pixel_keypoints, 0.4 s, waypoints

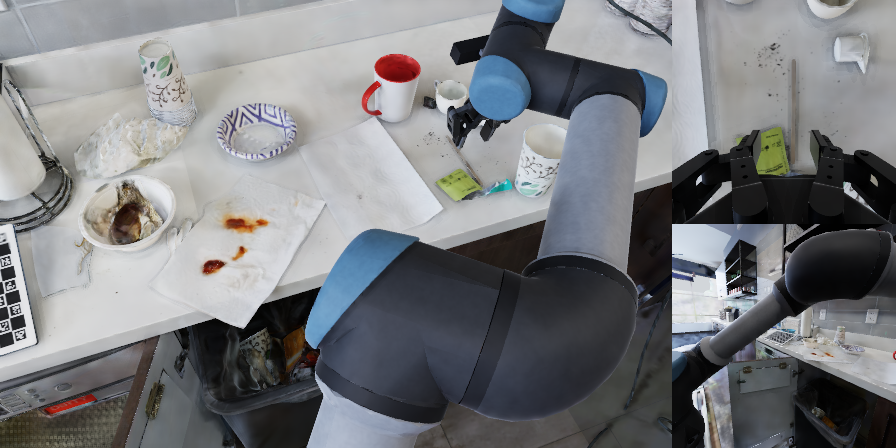R 243 -156 965, -6 48 87, 94 -27 22, 45. Camera 759, 0 -61 -80

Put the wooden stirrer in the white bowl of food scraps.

R653307534623376535640369528
